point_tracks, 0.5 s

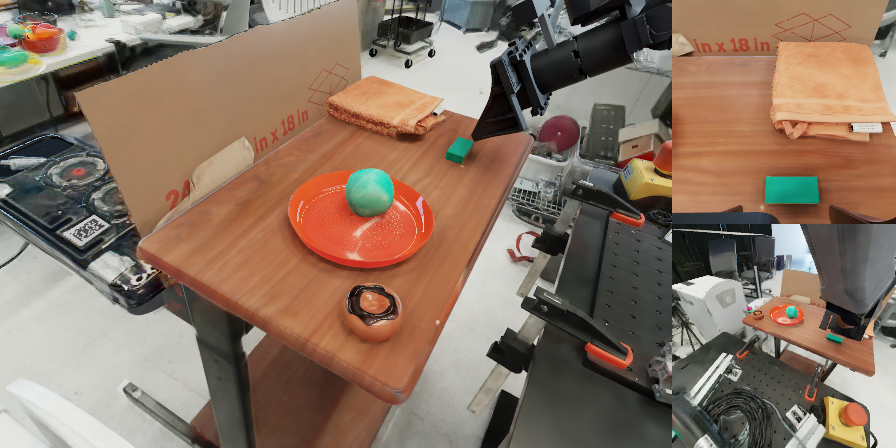R 231 -151 649, -72 18 67, 51 -53 68, 74. Camera 351, 7 -76 -64
0: (573.1, 95.9, 0.568)
1: (478.6, 137.5, 0.617)
2: (495.0, 114.7, 0.681)

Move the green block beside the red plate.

0: (548.6, 110.0, 0.600)
1: (460.9, 149.4, 0.648)
2: (477.6, 126.9, 0.713)
